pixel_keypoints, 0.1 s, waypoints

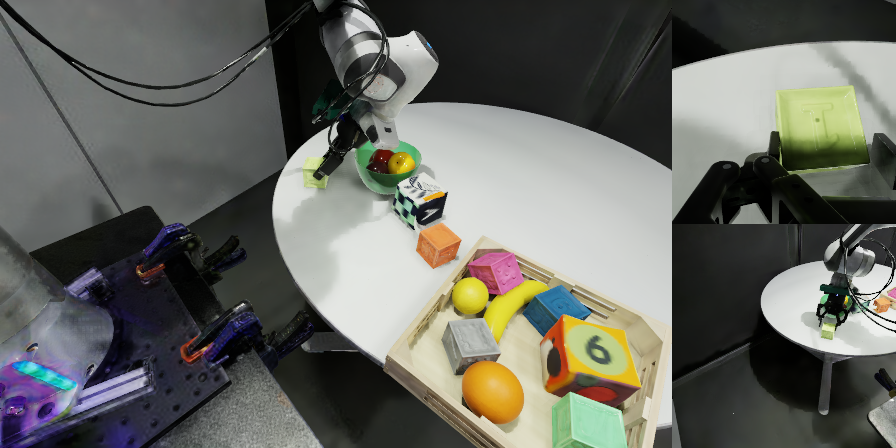R -36 -136 802, -56 49 66, 24 -67 70, 68. Camera 488, -1 -73 -69

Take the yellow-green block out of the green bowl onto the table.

R514360488478431480490394498
